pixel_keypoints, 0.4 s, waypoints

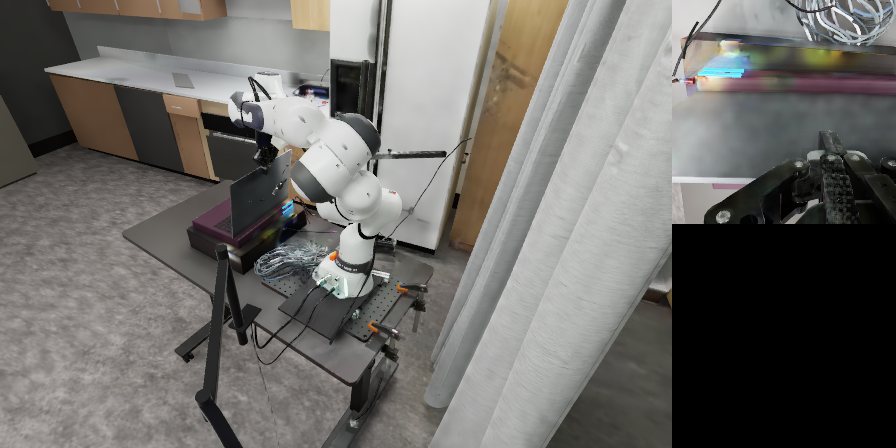R -253 -191 1309, -14 76 63, -49 51 -71, 0. Camera 956, 0 -81 -58

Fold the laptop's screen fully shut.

R416374534414413536411417537
